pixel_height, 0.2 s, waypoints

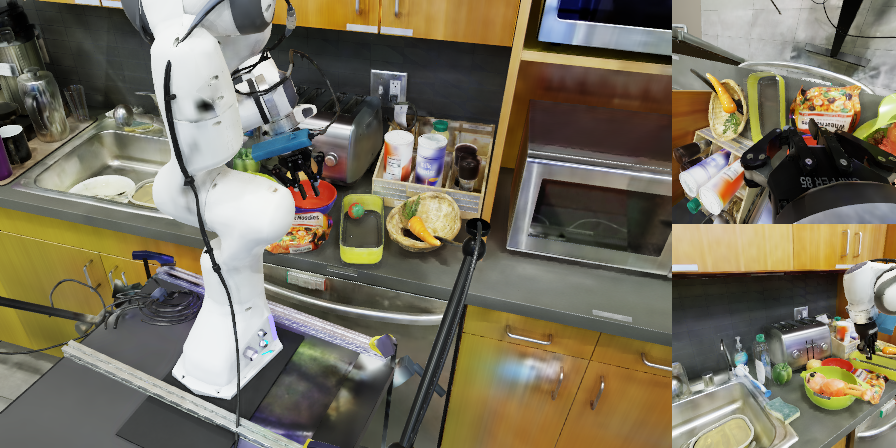R -66 755 1144, 34 93 -15, -93 35 9, 25. Camera 897, 0 60 80, 100 0 0

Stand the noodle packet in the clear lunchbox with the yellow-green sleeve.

R319210097499497494499
